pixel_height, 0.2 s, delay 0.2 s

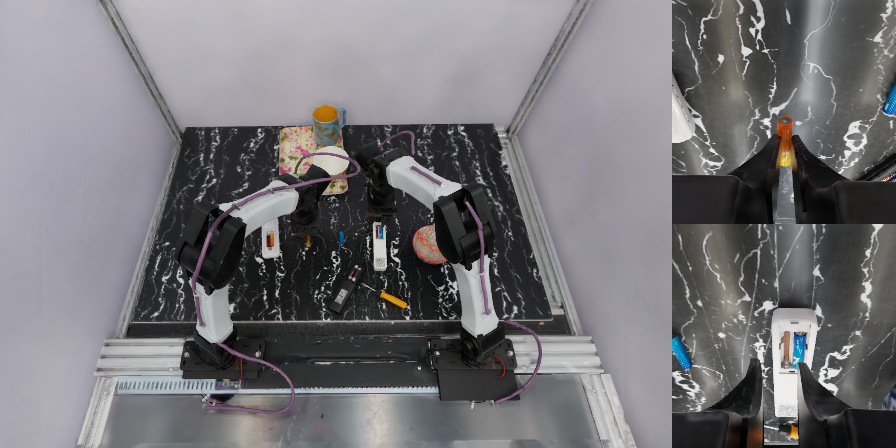R 103 905 535, 0 99 14, 100 1 -2, 25. L -92 904 486, 0 97 23, 100 -1 7, 9. Camera 958, -1 86 50, 100 1 0

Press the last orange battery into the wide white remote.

R356222076505498500501 L281232071504497502491
